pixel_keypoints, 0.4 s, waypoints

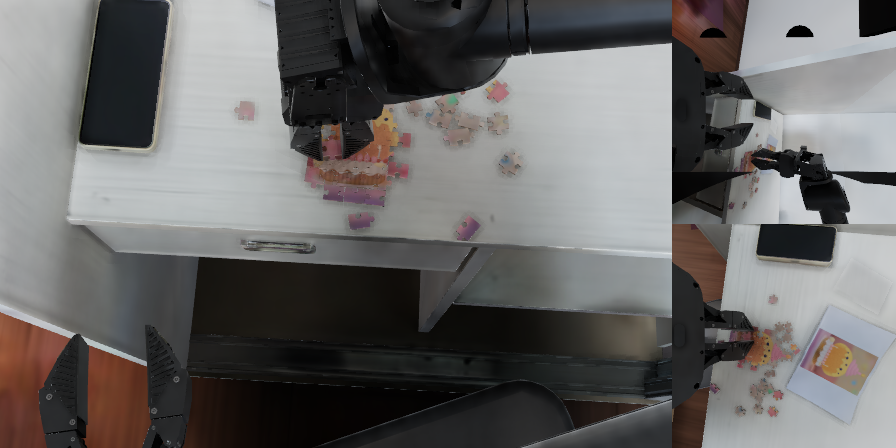R -4 -79 812, 0 25 97, 100 -9 2, 19. L -171 96 651, -14 -86 49, 99 -13 6, 50. Camera 797, 0 -25 -97

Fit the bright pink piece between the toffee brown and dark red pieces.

R538358485516423488551423487 L284889500330673500235693500
